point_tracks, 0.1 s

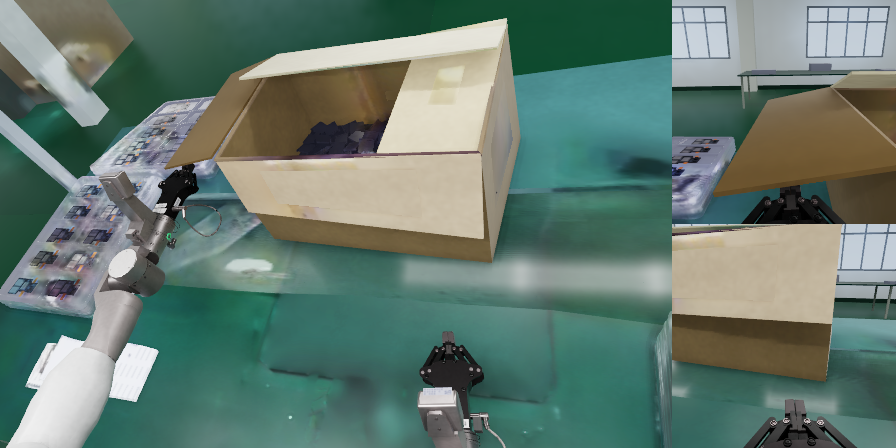R 176 177 685, 9 -78 61, 94 -13 -31, 0. L -317 -126 947, 23 -84 49, 90 0 -43, 0. Camera 759, -32 -61 -73
0: (454.6, 418.7, 0.611)
1: (442.3, 337.9, 0.688)
2: (455.4, 337.2, 0.682)
10: (165.7, 211.5, 0.888)
11: (192.7, 165.3, 0.943)
12: (185.6, 165.8, 0.951)

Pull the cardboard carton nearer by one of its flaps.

0: (454.7, 418.8, 0.611)
1: (442.4, 337.9, 0.688)
2: (455.5, 337.3, 0.682)
10: (155.4, 197.8, 0.853)
11: (181.7, 148.0, 0.901)
12: (174.6, 148.8, 0.910)
